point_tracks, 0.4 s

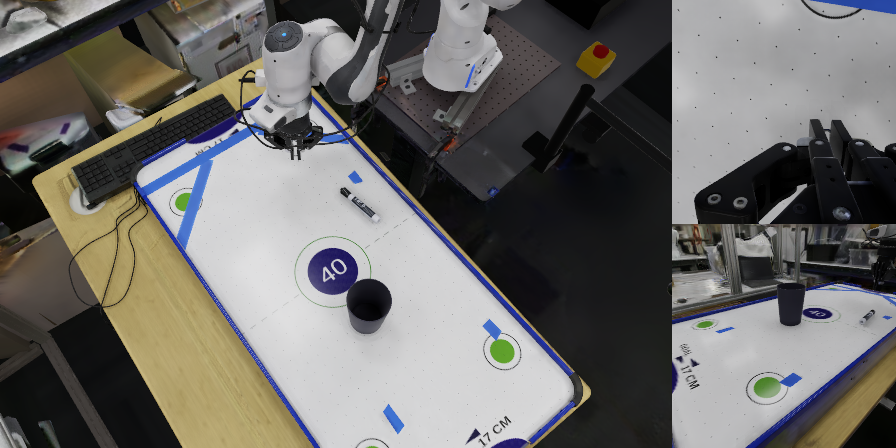R -93 -163 1263, 0 48 88, 100 -1 0, 11. Camera 1210, 0 -46 -89
0: (292.2, 119.6, 1.158)
1: (289.2, 153.4, 1.263)
2: (302.4, 153.3, 1.263)

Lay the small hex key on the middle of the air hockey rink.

0: (311.5, 175.0, 1.094)
1: (310.0, 206.4, 1.198)
2: (317.9, 202.2, 1.203)
